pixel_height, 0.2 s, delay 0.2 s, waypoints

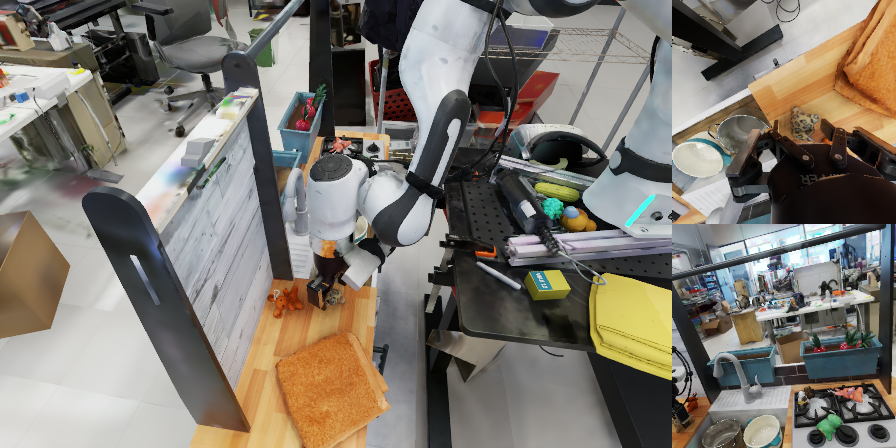R -1 693 514, 1 100 0, -56 1 -83, 77. Camera 826, 1 68 73, 100 -1 0

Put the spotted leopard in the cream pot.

R331297130500501501455
